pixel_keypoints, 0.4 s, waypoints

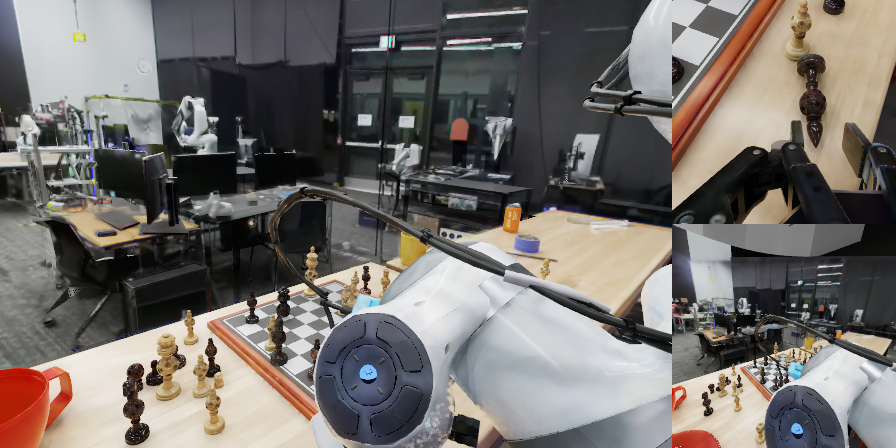R 112 255 482, 28 50 82, 91 13 -39, 31. Camera 419, 4 -97 -25

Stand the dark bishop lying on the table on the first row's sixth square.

R580792563568783556608803556
